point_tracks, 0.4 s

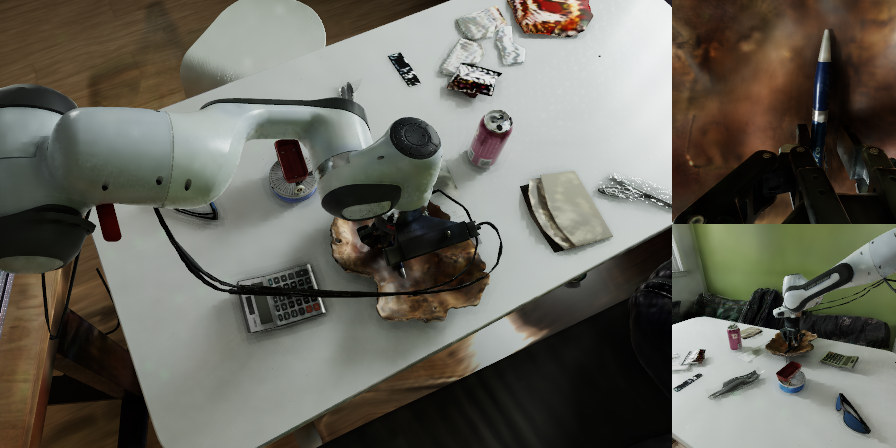R 103 37 958, 0 44 90, -94 29 -15, 27. Camera 897, 0 -45 -89
0: (396.5, 214.4, 0.850)
1: (401.0, 239.3, 0.961)
2: (378.3, 246.6, 0.955)

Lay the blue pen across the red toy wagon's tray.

0: (398.3, 215.0, 0.851)
1: (404.1, 240.2, 0.962)
2: (381.7, 247.7, 0.956)
